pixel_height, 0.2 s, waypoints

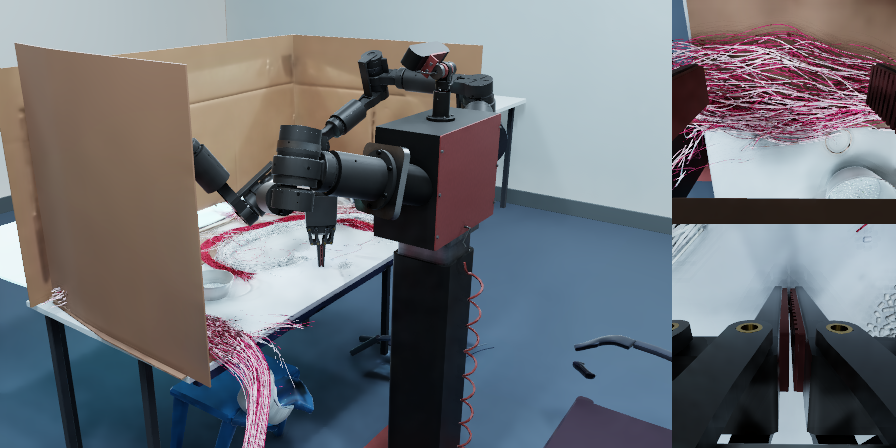R -47 832 1947, -1 100 0, 99 1 16, 2. L -388 655 1479, -1 100 -3, -82 1 58, 86. Camera 848, 0 34 94, 100 0 0

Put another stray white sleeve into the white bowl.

R321258026500500500498 L171270193
